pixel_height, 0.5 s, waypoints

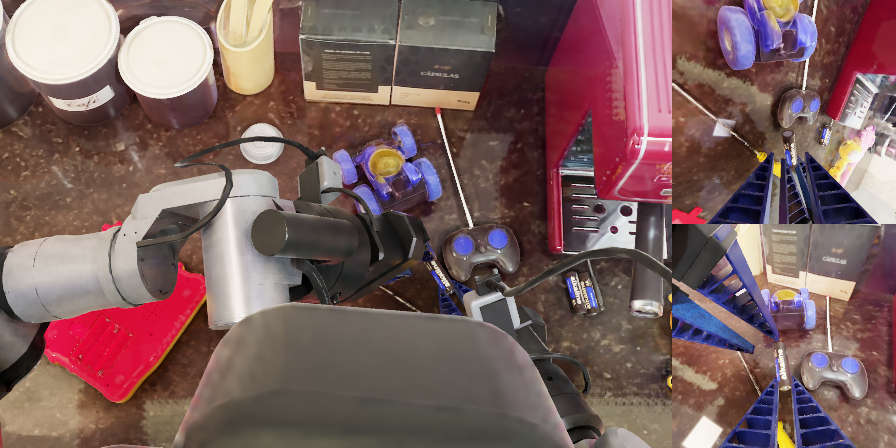R 125 862 238, -35 47 81, 92 0 40, 14. L 87 836 262, 56 79 25, 72 -61 32, 32. Camera 931, 0 94 34, 100 0 0

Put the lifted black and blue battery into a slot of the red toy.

R450290069500500500486 L424262084507484502499
